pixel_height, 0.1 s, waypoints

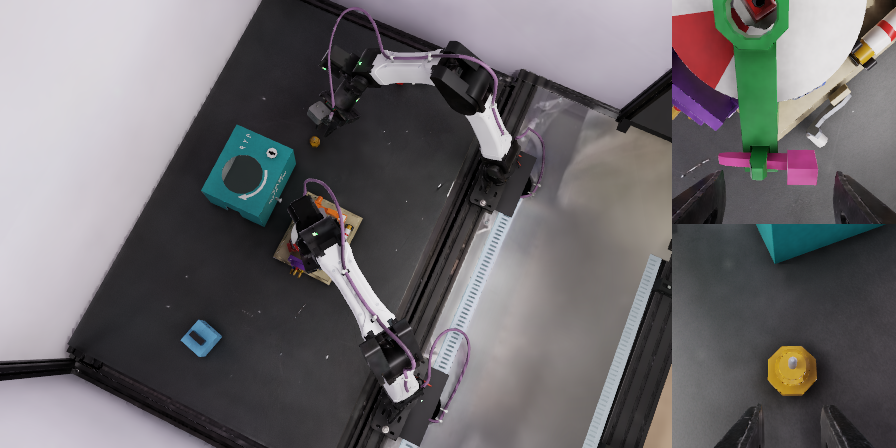R -25 1328 552, -51 71 -48, -69 0 73, 23. L -20 1239 200, 1 100 0, 95 -1 31, 46. Camera 1369, 0 98 22, 100 0 0

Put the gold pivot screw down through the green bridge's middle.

R324128045501500500501 L325257130501499499499
